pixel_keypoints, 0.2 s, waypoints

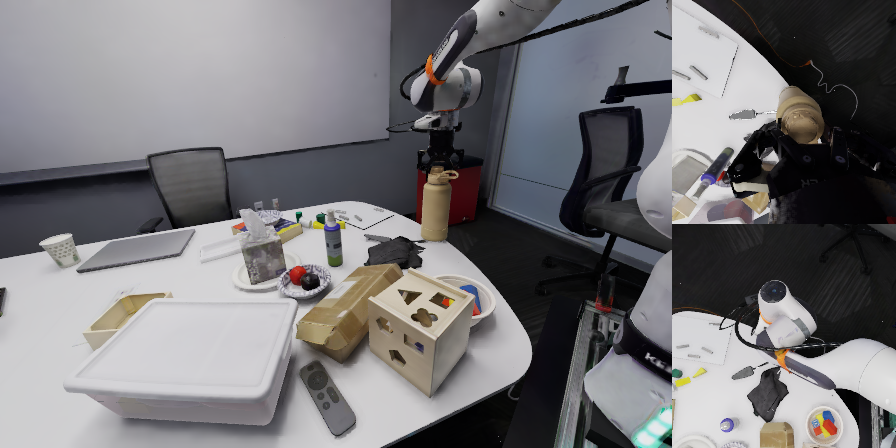R 346 -150 895, 8 91 41, 93 8 -37, 68. Camera 478, -8 -91 -41

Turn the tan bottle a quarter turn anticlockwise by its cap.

R604379500593434493609434507
